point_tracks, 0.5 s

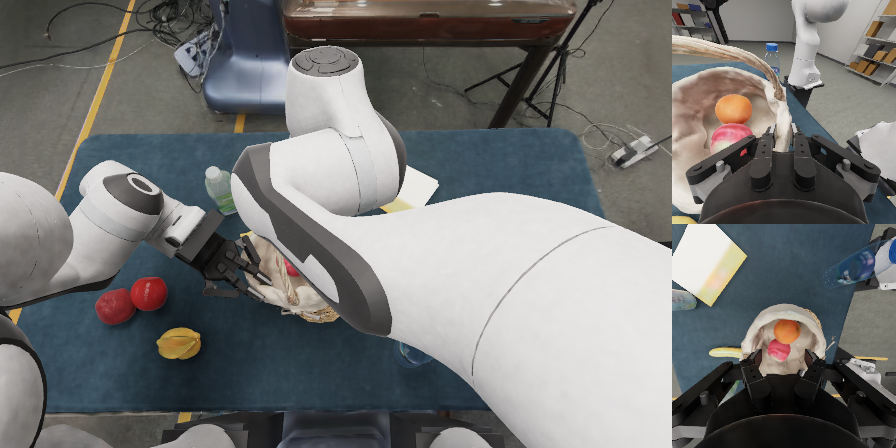R -30 4 660, -6 52 85, 10 85 -52, 68. L -146 119 706, 75 60 28, -44 77 -46, 21. Camera 854, -2 -41 -91
0: (320.5, 184.5, 0.558)
1: (317.1, 205.7, 0.683)
2: (320.9, 248.0, 0.637)
10: (204.8, 250.0, 0.672)
11: (252.8, 296.1, 0.696)
12: (264.5, 277.6, 0.715)

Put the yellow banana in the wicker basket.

0: (303.4, 150.1, 0.572)
1: (295.7, 182.8, 0.690)
2: (315.5, 214.4, 0.653)
10: (204.8, 250.1, 0.672)
11: (255.9, 291.3, 0.701)
12: (261.6, 282.3, 0.710)
